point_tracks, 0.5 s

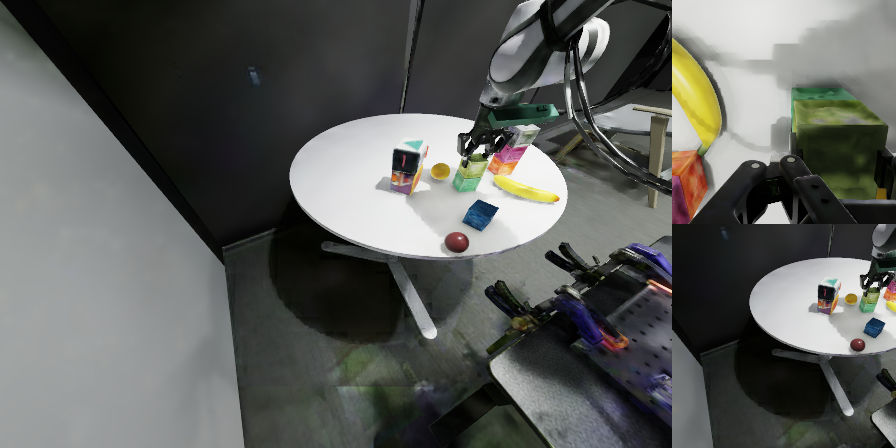R 420 -185 642, 9 71 70, -100 7 6, 49. Camera 455, -8 -70 -71
0: (490.4, 122.1, 0.558)
1: (485.3, 162.3, 0.640)
2: (462.1, 164.2, 0.644)

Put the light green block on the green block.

0: (489.8, 123.3, 0.561)
1: (488.7, 162.5, 0.644)
2: (456.5, 165.1, 0.649)
